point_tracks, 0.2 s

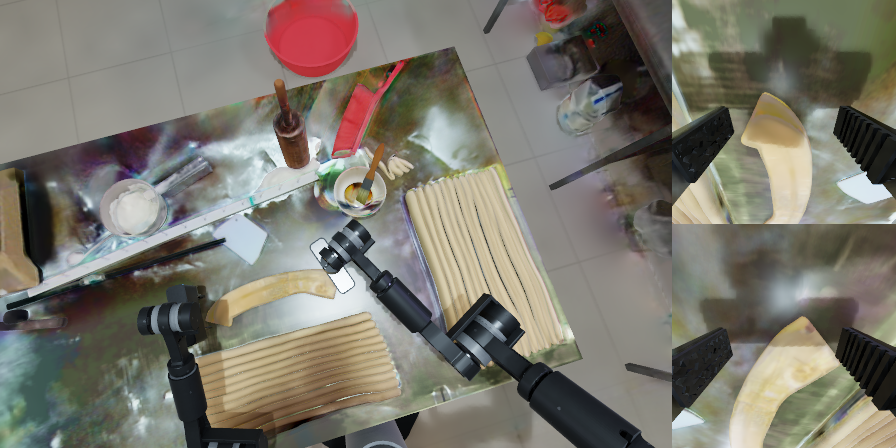R -9 129 997, 0 20 98, 57 80 -17, 80. L -367 245 971, 0 19 98, -29 -94 19, 80. Camera 1051, 0 -19 -98
0: (332.3, 266.0, 0.880)
1: (322.9, 255.1, 1.005)
2: (343.0, 284.2, 0.989)
10: (184.3, 315.5, 0.853)
11: (198.9, 295.1, 0.980)
12: (206.9, 330.8, 0.961)

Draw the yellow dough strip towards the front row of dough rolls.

0: (332.3, 266.0, 0.880)
1: (322.9, 255.1, 1.006)
2: (343.0, 284.2, 0.989)
10: (185.8, 314.6, 0.854)
11: (199.5, 294.6, 0.981)
12: (208.8, 329.8, 0.963)
